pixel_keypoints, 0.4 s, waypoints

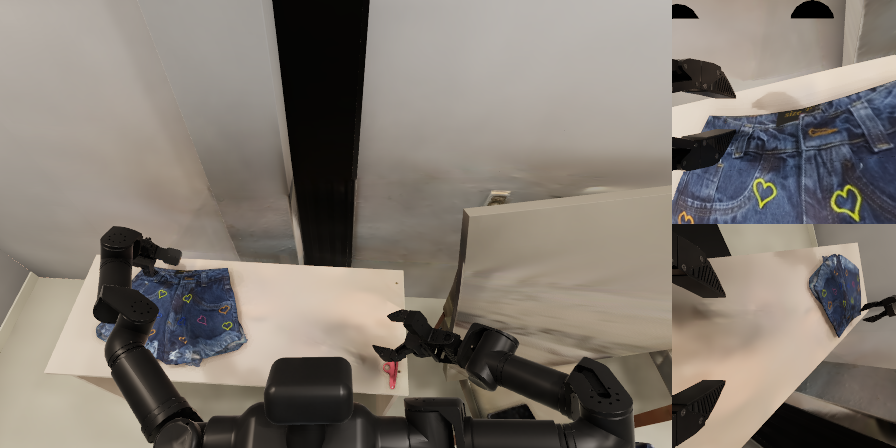R 130 318 1179, -66 9 75, 47 -72 50, 96. L -626 141 1402, -20 28 94, -22 92 -32, 40. Camera 1304, 1 -56 -83

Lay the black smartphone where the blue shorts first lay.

R577669500535689498553635502 L313549496318574495325545498
